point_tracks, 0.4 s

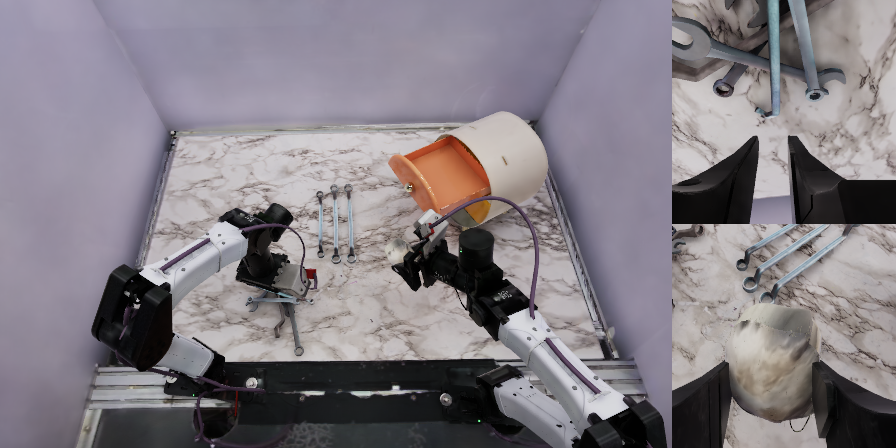R 148 72 876, -67 -33 66, 68 -63 37, 55. L -192 129 962, 3 52 85, -30 82 -49, 24. Camera 954, -3 -52 -85
0: (452.9, 281.1, 0.796)
1: (393.9, 269.2, 0.862)
2: (415.5, 246.0, 0.890)
10: (243.3, 255.4, 0.859)
11: (250.9, 286.9, 0.951)
12: (258.3, 270.3, 0.973)

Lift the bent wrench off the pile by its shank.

0: (435.0, 285.7, 0.836)
1: (379.9, 267.7, 0.893)
2: (400.2, 247.3, 0.918)
10: (243.3, 255.4, 0.859)
11: (250.7, 286.9, 0.951)
12: (258.2, 270.3, 0.973)
